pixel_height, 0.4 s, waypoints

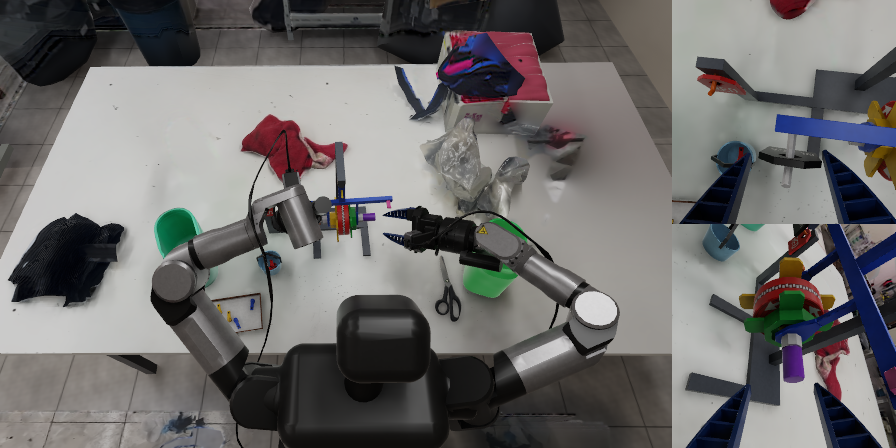R 137 986 580, -83 40 40, -3 -74 67, 50. L -116 936 569, -11 86 50, 97 0 22, 59. Camera 1157, -1 86 51, 100 1 0

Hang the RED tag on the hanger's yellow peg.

R388225171500500500499 L297220248500500501501
